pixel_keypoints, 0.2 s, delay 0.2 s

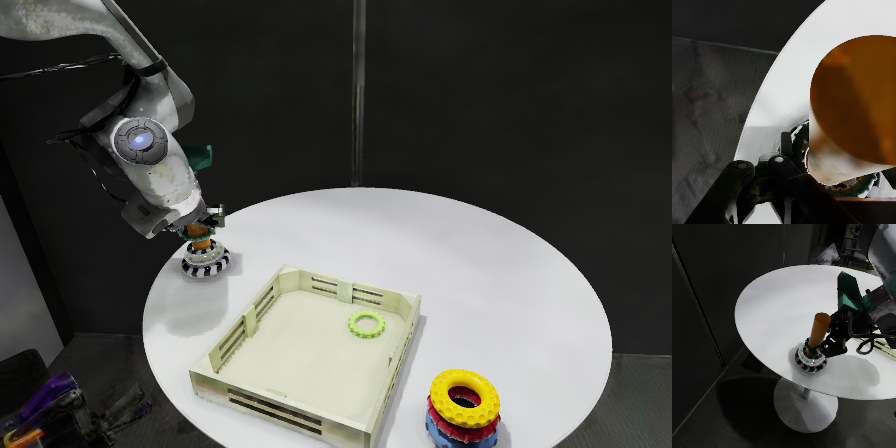R -289 13 922, -7 37 93, 99 -5 10, 62. Camera 548, 0 -88 -48

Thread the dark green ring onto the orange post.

R354485521344520518391515520
